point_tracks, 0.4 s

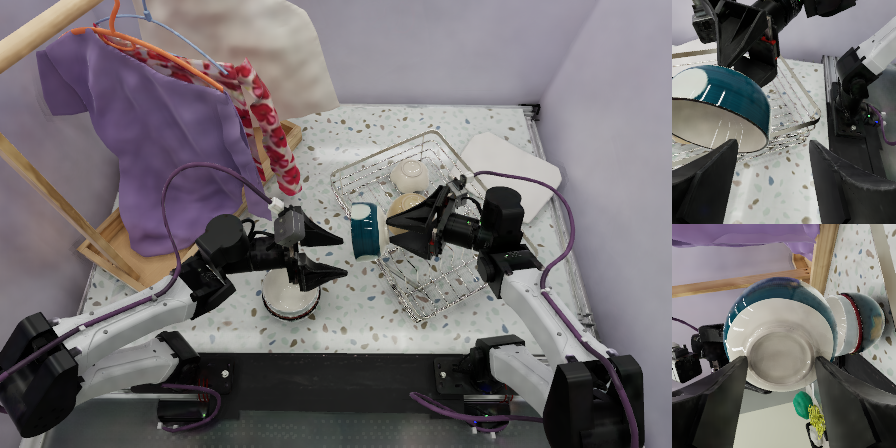R 110 7 828, -88 -28 39, 18 57 80, 58. L 5 54 775, 99 -11 7, 13 83 -54, 60. Camera 952, 0 -48 -87
0: (457.0, 246.7, 0.781)
1: (392.7, 215.4, 0.797)
2: (395.6, 239.0, 0.860)
10: (270.6, 262.8, 0.767)
11: (341.9, 275.2, 0.754)
12: (336.0, 235.7, 0.796)

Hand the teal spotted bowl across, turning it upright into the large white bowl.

0: (449.4, 248.6, 0.772)
1: (385.7, 220.5, 0.784)
2: (384.6, 231.0, 0.817)
10: (270.7, 263.0, 0.761)
11: (342.2, 277.1, 0.743)
12: (337.4, 236.4, 0.787)
